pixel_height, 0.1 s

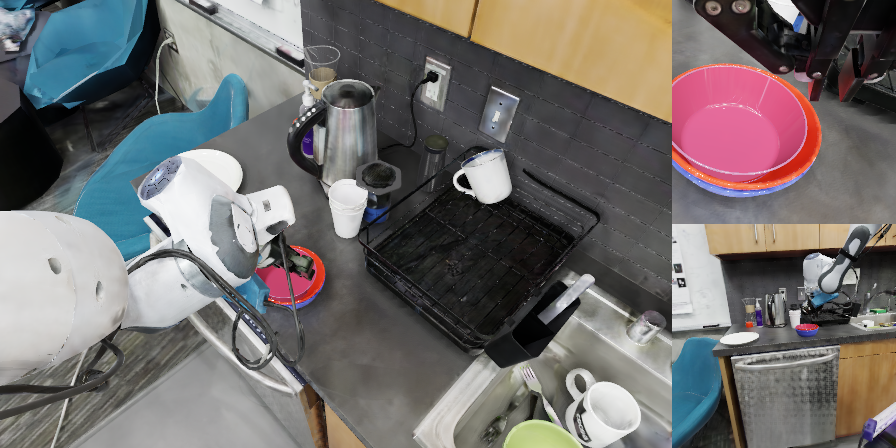R -67 665 458, 44 88 18, 80 -29 -53, 19. Camera 910, -1 76 65, 100 1 0

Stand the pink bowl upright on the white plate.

R304272240498499501501
